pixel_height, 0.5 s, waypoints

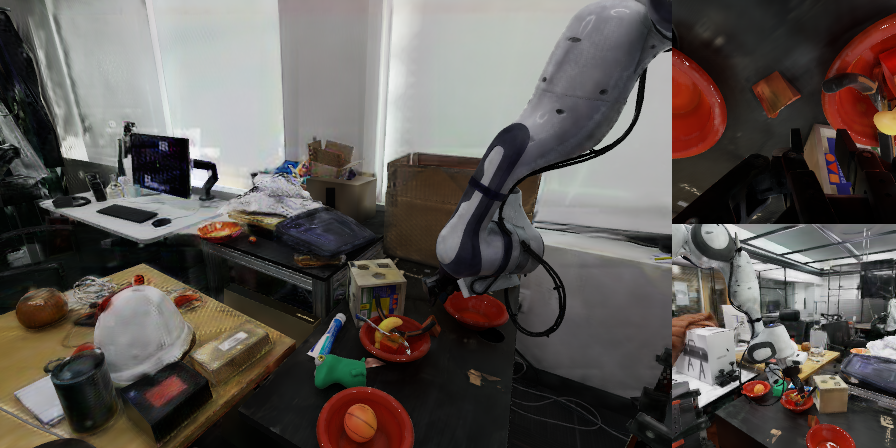R 258 462 699, -12 94 31, -93 0 -36, 30. Camera 604, 0 35 94, 100 -1 0

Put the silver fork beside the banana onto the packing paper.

R411309160498507498501
